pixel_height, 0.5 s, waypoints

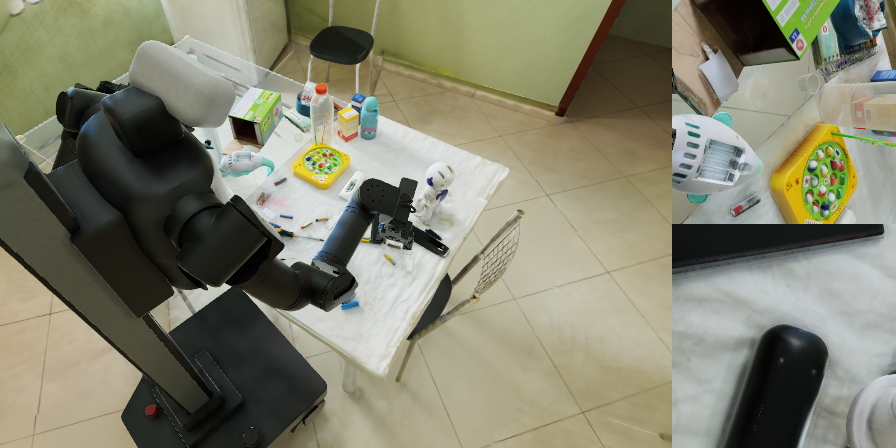R 187 1068 733, 10 95 29, 94 0 -33, 51. L -455 880 1052, 75 60 28, 36 -2 -93, 18. Camera 1090, 1 80 60, 100 -1 0

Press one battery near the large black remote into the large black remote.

R394246013500500500501 L190127209500500500499
